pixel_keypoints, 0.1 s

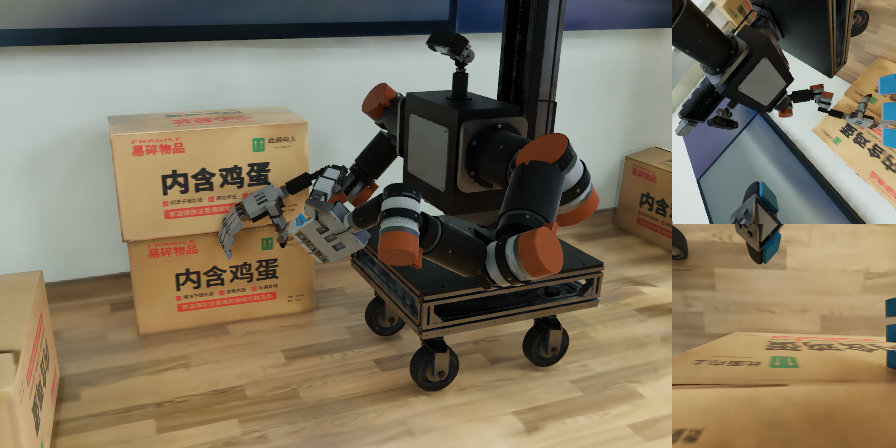R -223 62 2143, 28 82 50, 93 -10 -36, 142, tips -101 -33 150, -164 -200 127, -135 -220 124, -107 -239 121. L -6 -69 1448, 39 -62 68, -17 67 72, 143, tips -104 35 147, -156 203 128, -126 220 127, -94 233 128. Camera 1111, 0 -94 -34

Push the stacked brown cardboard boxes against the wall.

R416482503408531503452524502t500500500i500500500m500500500r500500500 L475504500491492502504409498t499500500i500500500m500500500r500501500
